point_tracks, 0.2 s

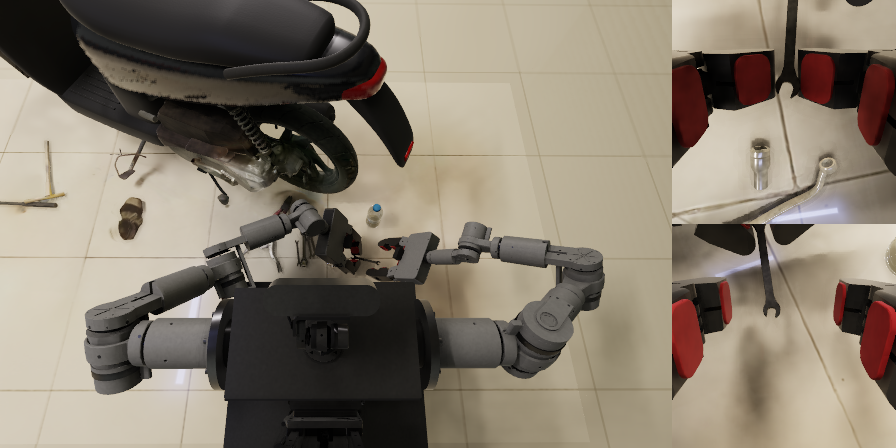R 167 141 1401, -47 11 88, 41 -85 32, 106. L 88 137 1433, 44 41 80, -24 91 -34, 2. Camera 1425, 1 -36 -93
0: (396.7, 258.9, 1.296)
1: (371.9, 273.7, 1.380)
2: (383.7, 245.7, 1.421)
10: (345.4, 247.0, 1.337)
11: (357.1, 260.2, 1.429)
12: (358.3, 255.1, 1.437)

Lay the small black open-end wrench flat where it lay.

0: (396.1, 259.4, 1.296)
1: (371.3, 273.9, 1.380)
2: (383.1, 245.9, 1.421)
10: (345.4, 246.9, 1.337)
11: (357.2, 259.9, 1.430)
12: (358.3, 255.3, 1.436)
